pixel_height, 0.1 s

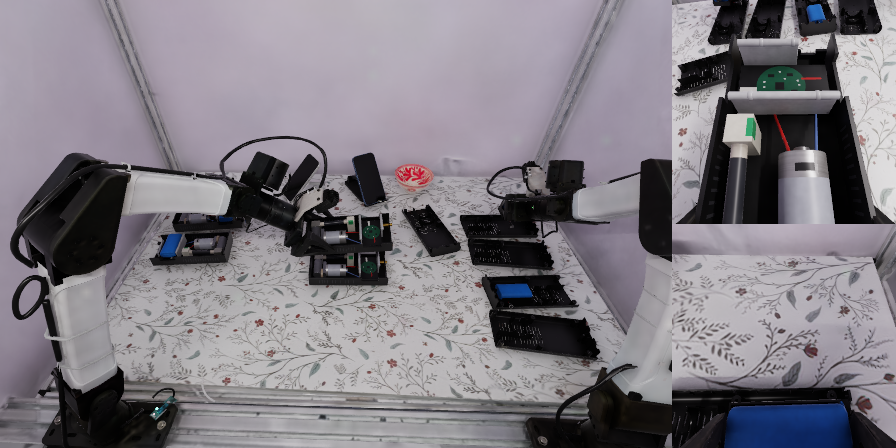R 466 571 693, 1 62 78, 100 -1 -1, 73. L -22 514 537, 84 54 4, -2 12 -99, 84. Camera 643, -1 67 74, 100 1 0

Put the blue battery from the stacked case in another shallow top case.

R517211061498500500483 L330240113497500502486
